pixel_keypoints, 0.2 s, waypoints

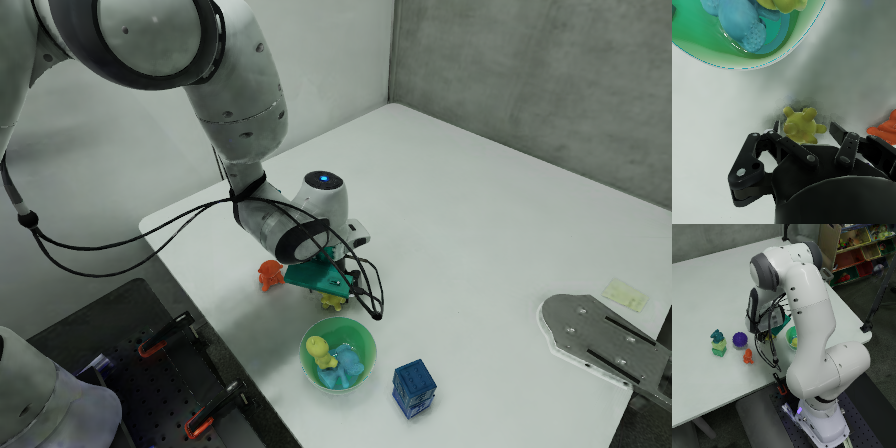R -14 172 842, 2 73 68, -94 -21 25, 87. Camera 726, -2 -73 -68

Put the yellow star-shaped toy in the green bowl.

R493557500506612507482602494
